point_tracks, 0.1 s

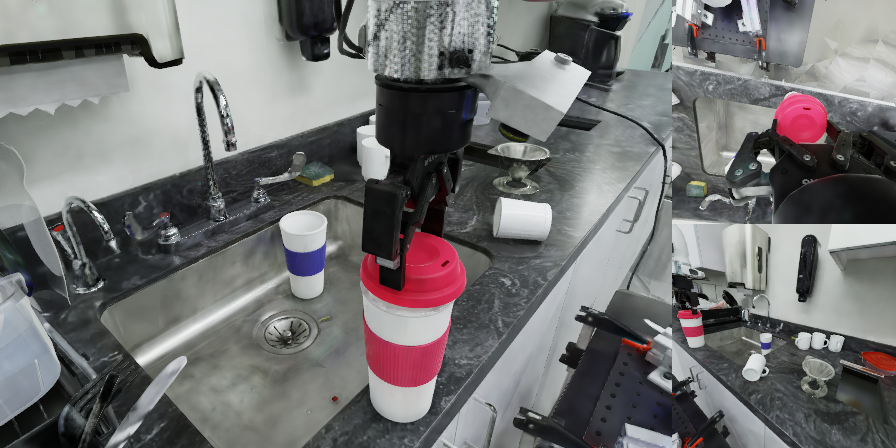R 71 34 401, 3 87 49, -54 42 -73, 81. Camera 410, -2 -87 -49
0: (422.0, 133.7, 0.342)
1: (433.4, 236.3, 0.437)
2: (387.9, 289.1, 0.364)

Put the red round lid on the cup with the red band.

0: (420.3, 138.6, 0.345)
1: (424.4, 249.0, 0.425)
2: (397.2, 281.1, 0.380)
